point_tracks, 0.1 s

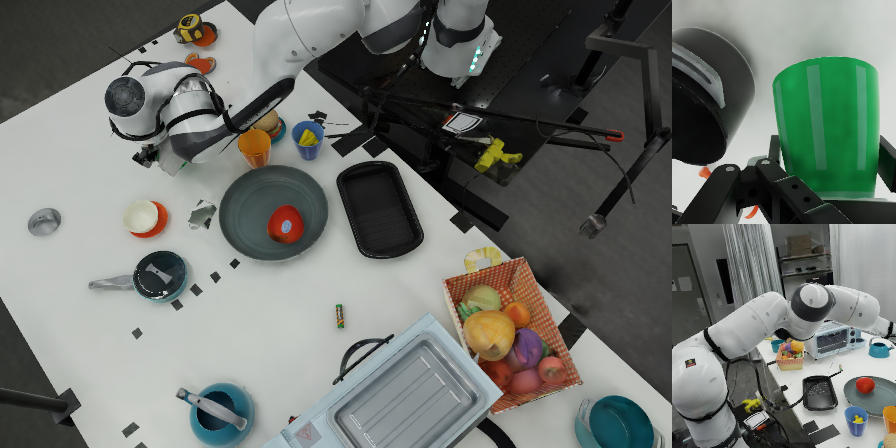R -400 -181 1217, -13 10 99, -53 84 -15, 66. Camera 1081, 0 -46 -89
0: (153.5, 132.4, 1.099)
1: (175.2, 131.5, 1.224)
2: (153.8, 161.6, 1.211)

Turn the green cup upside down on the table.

0: (153.2, 119.2, 1.101)
1: (168.4, 125.8, 1.227)
2: (156.0, 158.5, 1.203)
